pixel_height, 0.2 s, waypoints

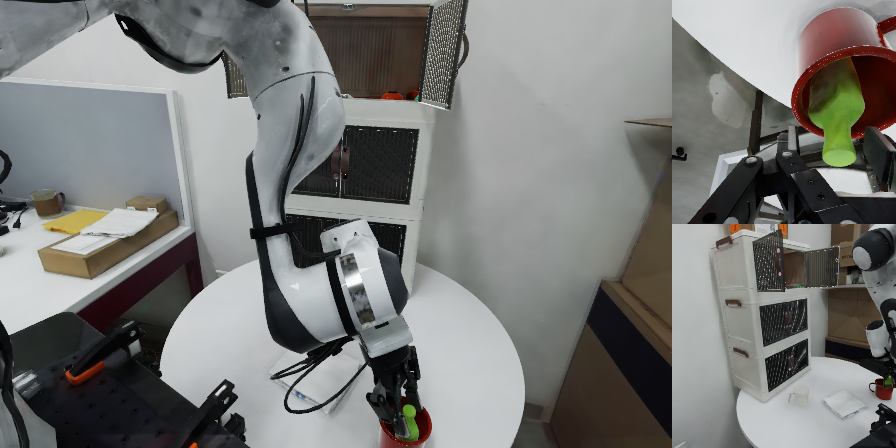R 142 506 374, 36 89 -27, 57 2 82, 51. Camera 618, 2 40 92, 100 -4 0

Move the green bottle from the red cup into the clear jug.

R410417110501501499449
